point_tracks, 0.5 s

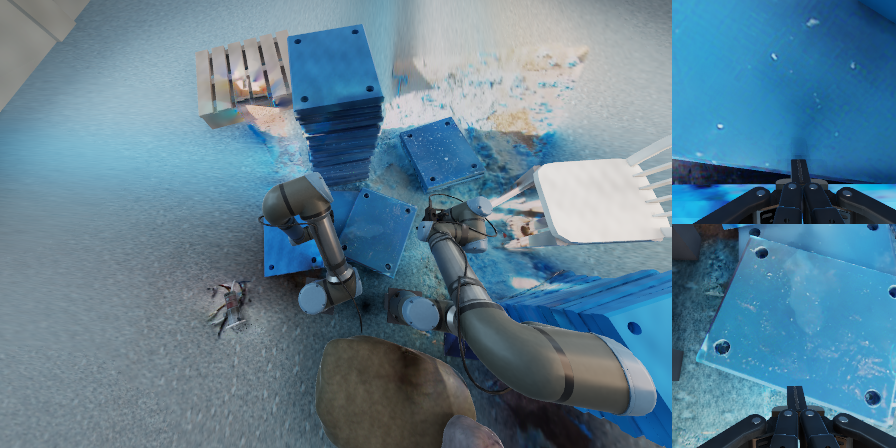R 414 21 944, -32 26 91, 8 -95 29, 1. L -95 8 1297, 6 29 96, 11 95 -29, 0. Camera 1317, -6 -30 -95
0: (439.0, 221.9, 0.835)
1: (419.5, 230.3, 0.941)
2: (419.3, 226.3, 0.947)
10: (319.5, 219.8, 1.183)
11: (322.2, 226.6, 1.294)
12: (322.0, 223.8, 1.300)

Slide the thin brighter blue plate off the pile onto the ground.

0: (439.0, 221.8, 0.835)
1: (419.5, 230.2, 0.942)
2: (419.3, 226.4, 0.947)
10: (317.5, 220.0, 1.183)
11: (320.4, 227.0, 1.295)
12: (320.0, 224.2, 1.301)
